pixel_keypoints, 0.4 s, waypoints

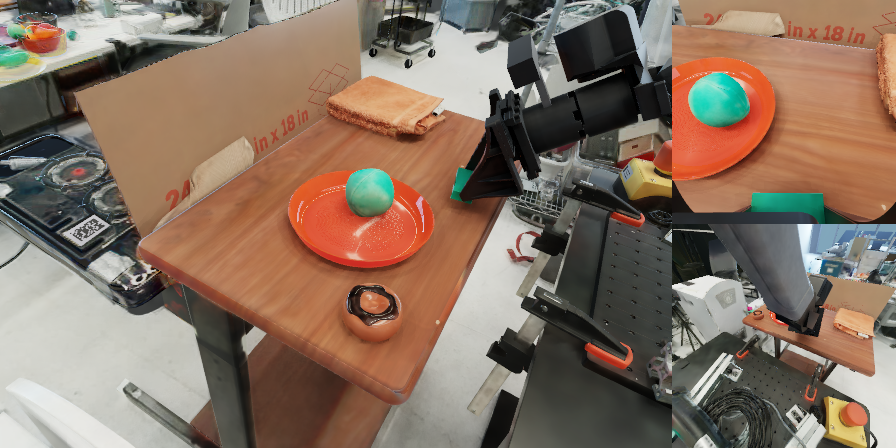R 185 -56 579, -80 25 55, 32 -60 74, 57. Camera 351, 7 -76 -64

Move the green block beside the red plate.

R731414510636469540639449489
